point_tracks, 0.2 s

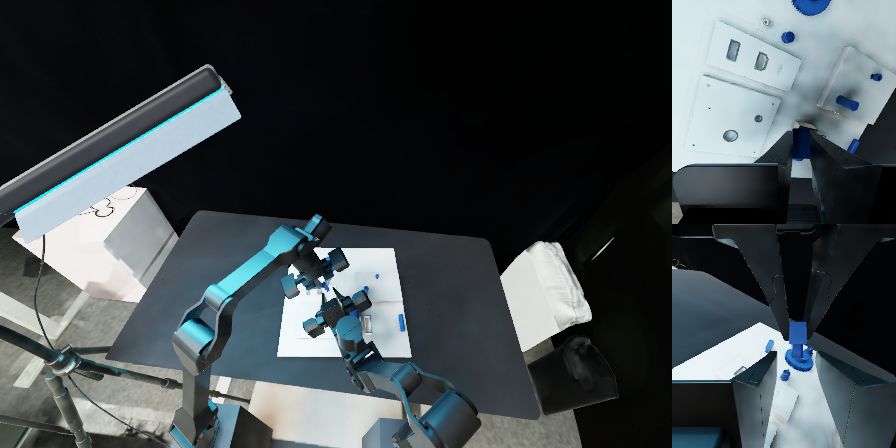R -18 199 809, -33 -59 73, 88 -48 0, 29. L -34 172 808, 32 58 75, 87 -49 0, 9. Camera 861, 1 -66 -75
0: (344.2, 330.0, 0.720)
1: (322.1, 297.7, 0.809)
2: (337.1, 289.4, 0.809)
10: (307.6, 264.6, 0.718)
11: (328.5, 281.7, 0.808)
12: (319.6, 286.7, 0.808)

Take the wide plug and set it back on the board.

0: (343.5, 328.5, 0.724)
1: (321.5, 296.3, 0.812)
2: (336.5, 288.1, 0.812)
10: (307.5, 264.7, 0.718)
11: (327.1, 282.5, 0.808)
12: (321.0, 285.9, 0.808)
